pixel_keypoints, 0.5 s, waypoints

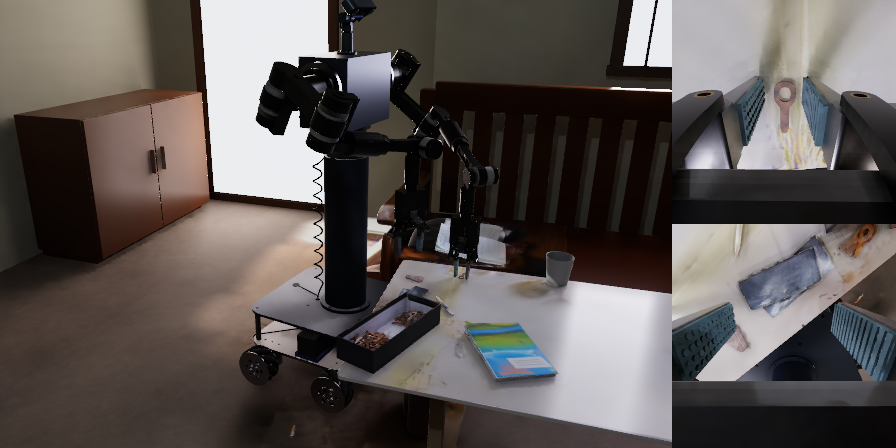R 230 87 1909, 0 94 35, -87 17 -46, 76. L 436 171 2085, 0 94 35, -89 -15 42, 31. Base. Camera 894, 0 -94 -34

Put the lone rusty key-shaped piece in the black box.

R573488500585536501558545499 L627528501615572502633577500 B499500501
